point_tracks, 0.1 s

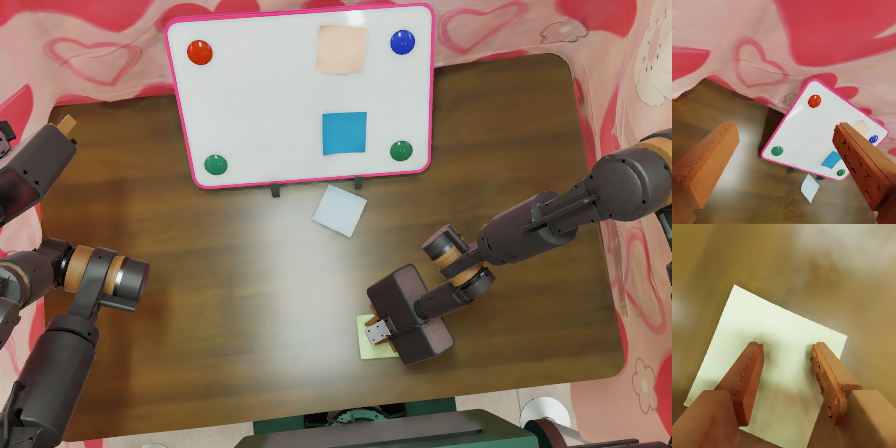R 69 183 1098, -44 37 82, -46 -88 15, 26. L -351 -109 791, 11 -63 77, 82 -38 -43, 53. Camera 1132, 0 -17 -98
0: (414.2, 313.4, 1.000)
1: (382.5, 343.5, 1.095)
2: (369.8, 319.2, 1.102)
10: (1.0, 193.0, 0.698)
11: (70.0, 122.2, 0.775)
12: (33.0, 148.4, 0.807)

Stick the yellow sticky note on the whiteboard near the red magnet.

0: (414.0, 313.9, 1.002)
1: (381.9, 343.7, 1.097)
2: (369.3, 319.3, 1.103)
10: (1.1, 192.9, 0.698)
11: (69.9, 122.3, 0.776)
12: (33.3, 148.3, 0.807)
